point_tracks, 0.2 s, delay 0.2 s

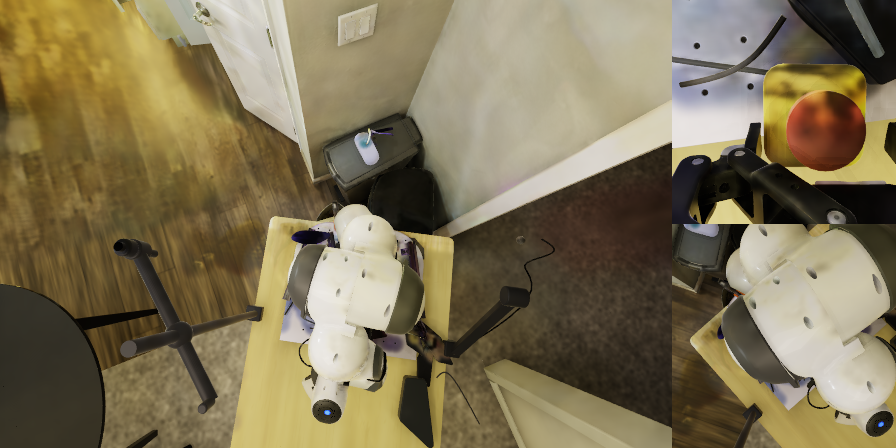R 10 417 1129, 9 -5 99, 96 26 -7, 87. Camera 1208, 0 -19 -98
0: (335.7, 366.7, 1.009)
1: (323.4, 345.0, 1.132)
2: (354.6, 354.3, 1.125)

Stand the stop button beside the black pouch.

0: (336.1, 363.0, 1.021)
1: (324.3, 341.7, 1.143)
2: (354.0, 350.9, 1.137)
